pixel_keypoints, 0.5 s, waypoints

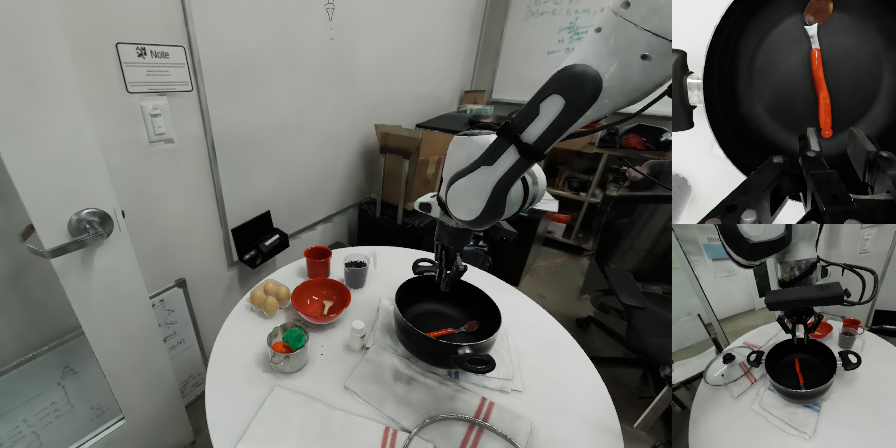R 247 134 750, -1 88 47, 7 47 -88, 28. Camera 631, 1 -89 -46

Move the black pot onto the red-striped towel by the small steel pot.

R638503551629560545625577546
